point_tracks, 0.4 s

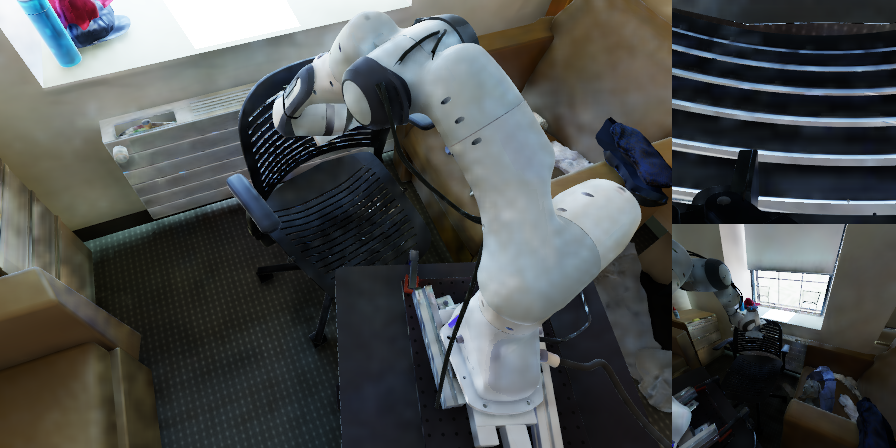R -83 -279 1287, -20 23 95, -83 48 -29, 88. Camera 1147, 0 -54 -84
0: (314.4, 111.1, 1.173)
1: (323.4, 123.1, 1.302)
2: (292.9, 138.1, 1.271)

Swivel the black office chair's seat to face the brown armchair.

0: (307.6, 99.3, 1.176)
1: (316.6, 111.0, 1.306)
2: (285.5, 125.2, 1.275)
